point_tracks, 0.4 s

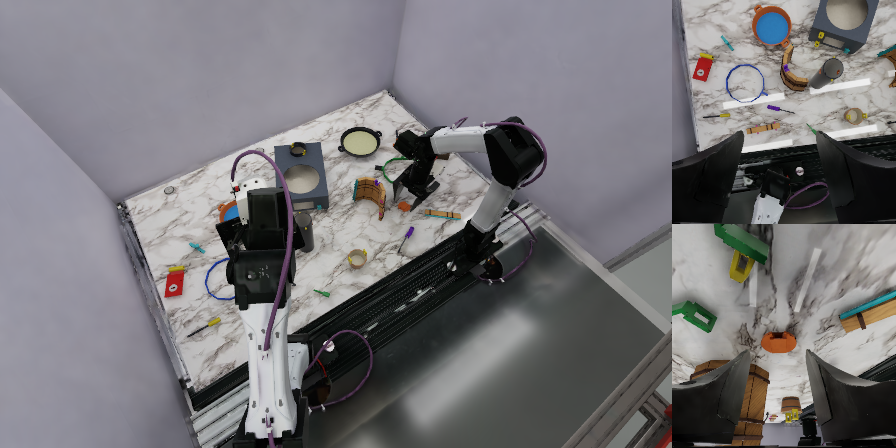R 235 -76 1125, 0 54 84, 74 57 -37, 64. L -148 38 700, -33 -23 91, 90 -37 23, 84. Camera 940, 0 -53 -85
0: (413.9, 177.3, 1.024)
1: (396.7, 194.2, 1.141)
2: (417.4, 208.1, 1.110)
10: (273.9, 261.9, 0.590)
11: (287.7, 232.9, 0.712)
12: (240.1, 252.4, 0.688)

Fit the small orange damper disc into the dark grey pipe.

0: (413.0, 180.0, 1.034)
1: (396.0, 196.4, 1.151)
2: (416.6, 210.2, 1.120)
